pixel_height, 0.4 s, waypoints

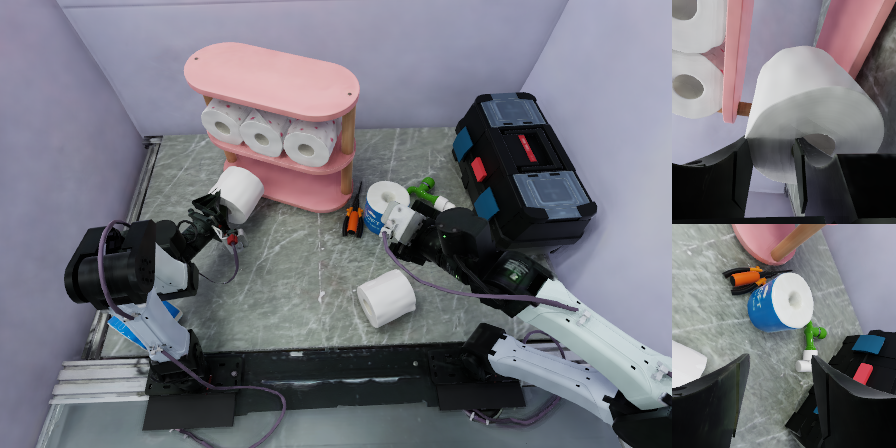R 153 633 395, -47 45 76, 46 -61 65, 55. L -274 729 535, 55 2 84, 23 96 -17, 32. Camera 860, 0 85 53, 100 -1 0

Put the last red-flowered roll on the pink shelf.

R410226226500500500499 L235175131500492502468
